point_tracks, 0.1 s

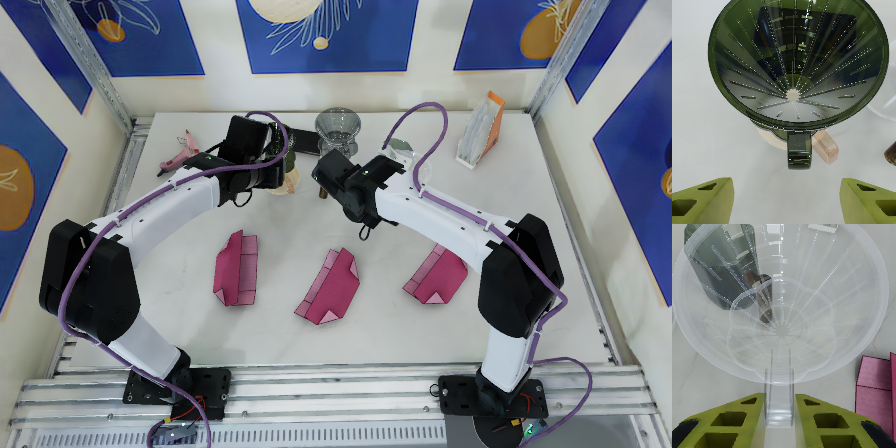R 114 -56 825, 40 -14 90, 86 40 -32, 13. L -160 -121 875, 7 -20 98, 100 7 -6, 52. Camera 851, -1 -52 -86
0: (373.0, 202.0, 0.716)
1: (384.4, 193.9, 0.830)
2: (398.9, 200.0, 0.820)
10: (247.1, 172.9, 0.758)
11: (279.3, 169.7, 0.873)
12: (246.6, 167.6, 0.877)

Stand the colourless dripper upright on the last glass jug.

0: (383.5, 179.9, 0.716)
1: (387.6, 174.1, 0.831)
2: (396.9, 176.8, 0.827)
10: (233.8, 185.4, 0.737)
11: (272.1, 186.0, 0.851)
12: (235.9, 184.9, 0.859)
